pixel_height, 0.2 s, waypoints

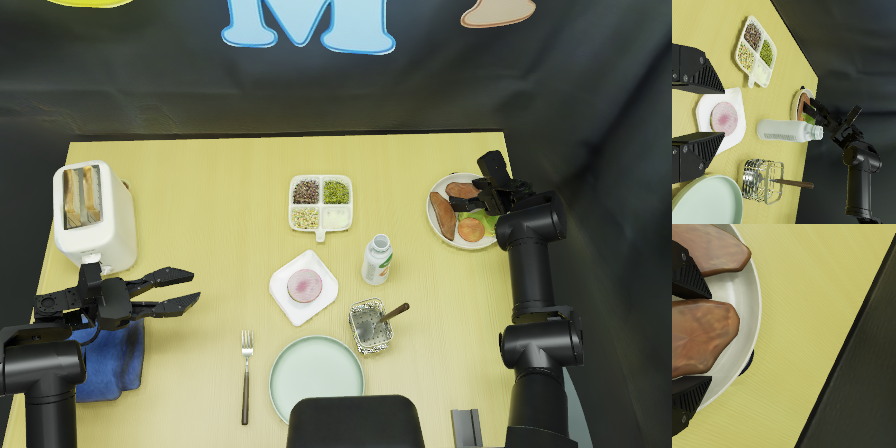R 345 1186 665, -33 79 52, 81 -5 59, 73. L -274 988 337, 83 42 37, 41 0 -91, 37. Camera 1205, 1 90 44, 100 -1 0

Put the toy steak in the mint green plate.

R464190034500499500472 L190288217500500500501
